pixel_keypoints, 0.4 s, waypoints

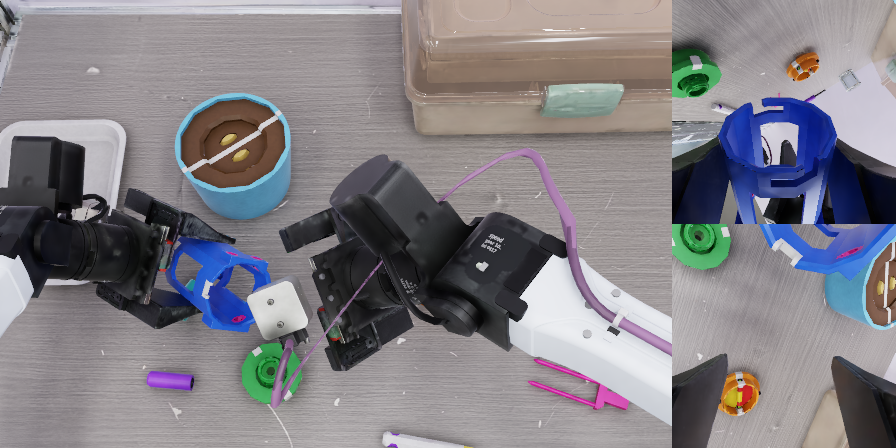R 2 51 727, -59 17 79, -36 -93 -7, 86. L -135 50 763, 61 11 78, 29 -95 -9, 70. Camera 856, -4 -42 -90

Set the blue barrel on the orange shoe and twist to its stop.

R555569434478636447413529364 L281558499386516500366619499
